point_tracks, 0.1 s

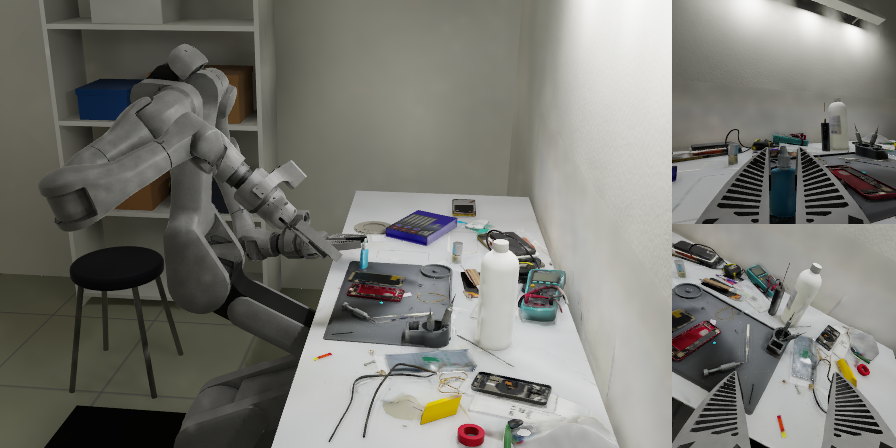R -14 65 1628, 74 66 17, 22 0 -98, 119. L 63 48 2064, 88 -3 -47, -44 31 -85, 34. Camera 824, 0 -94 -34
0: (287.6, 217.4, 1.608)
1: (323.1, 253.1, 1.696)
2: (336.7, 255.7, 1.560)
10: (320.4, 242.7, 2.120)
11: (355.1, 245.2, 2.041)
12: (363.2, 238.7, 2.087)

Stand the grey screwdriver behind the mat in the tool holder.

10: (320.0, 242.1, 2.120)
11: (354.4, 244.8, 2.040)
12: (363.0, 238.0, 2.088)
